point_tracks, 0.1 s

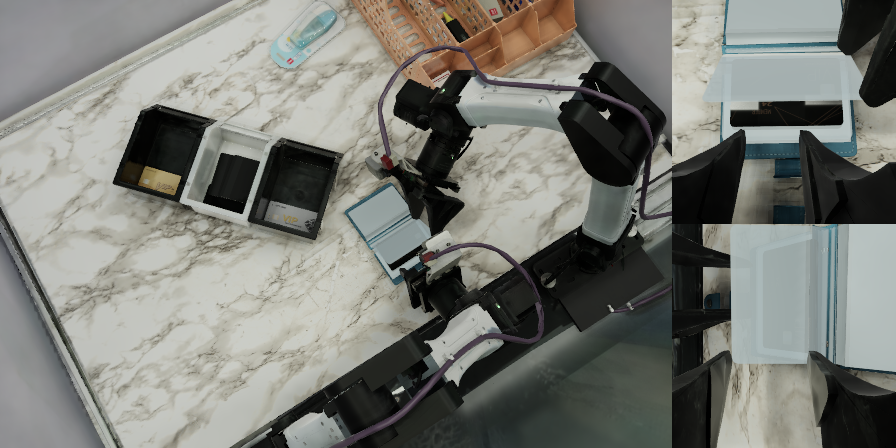R 151 -7 1048, -39 86 33, -45 -49 75, 57. L 135 72 1044, -48 -62 62, 85 -51 15, 39. Camera 1062, 0 -25 -97
0: (455.1, 157.9, 1.008)
1: (436.0, 230.9, 1.019)
2: (411.4, 209.2, 1.076)
10: (456.4, 315.2, 0.970)
11: (428.1, 257.0, 1.049)
12: (400.1, 274.7, 1.040)

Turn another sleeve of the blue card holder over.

0: (455.1, 157.9, 1.008)
1: (434.2, 229.3, 1.023)
2: (413.0, 210.7, 1.072)
10: (454.8, 313.1, 0.972)
11: (425.9, 254.8, 1.049)
12: (398.4, 272.5, 1.040)
